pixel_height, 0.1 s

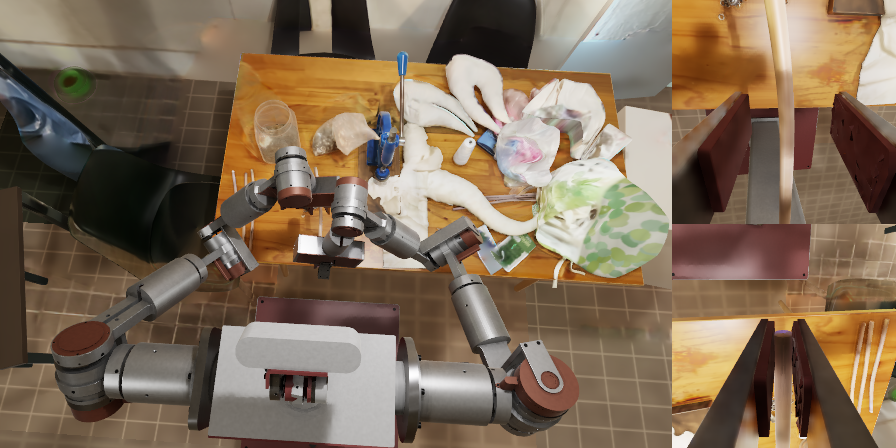R -46 1085 253, -22 97 -1, -97 -22 5, 8. L -45 1068 395, 15 99 0, 99 -15 -2, 39. Camera 1312, 0 95 32, 100 0 0

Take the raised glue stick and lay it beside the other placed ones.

R319262244500501500492 L319210244500500500501
